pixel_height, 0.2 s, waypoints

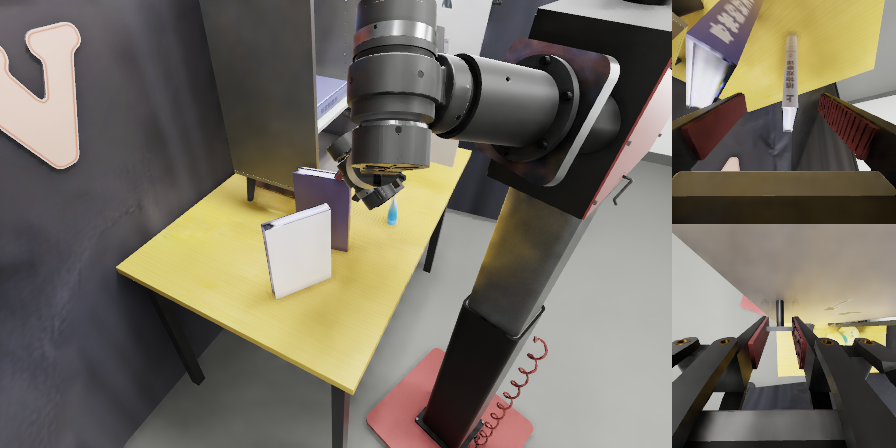R 391 289 1171, -17 94 -30, -87 0 49, 29. L 25 574 789, -58 78 -25, 45 5 -89, 85. Camera 855, 0 66 75, 100 0 0

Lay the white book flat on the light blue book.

R475027566500500500489 L345197270494499499501
